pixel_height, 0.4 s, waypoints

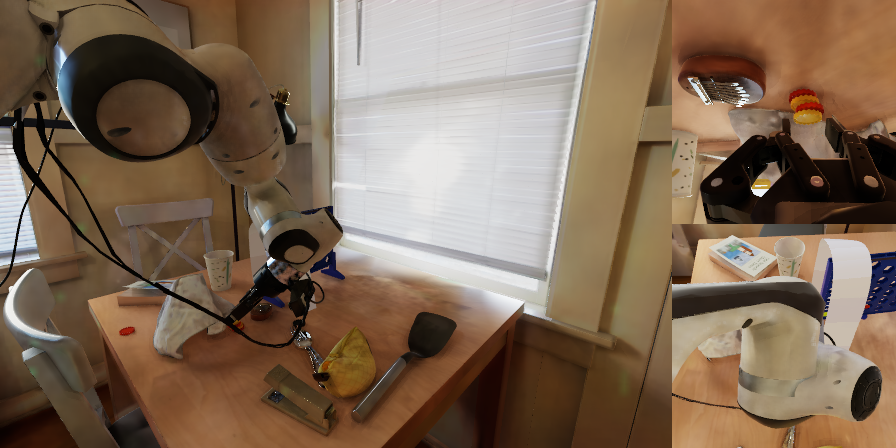R -247 395 722, -71 70 8, -12 -1 -99, 44. Camera 434, 0 23 97, 100 0 0

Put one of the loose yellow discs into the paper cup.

R234316037500500499499
